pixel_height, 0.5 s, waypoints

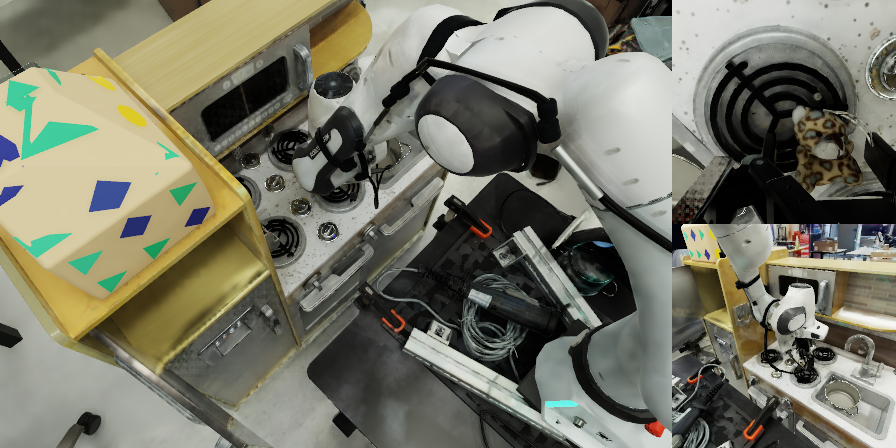R -25 931 590, -6 100 6, -99 -5 -16, 64. Camera 976, 0 89 45, 100 0 0

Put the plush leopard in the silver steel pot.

R325180033502502502496
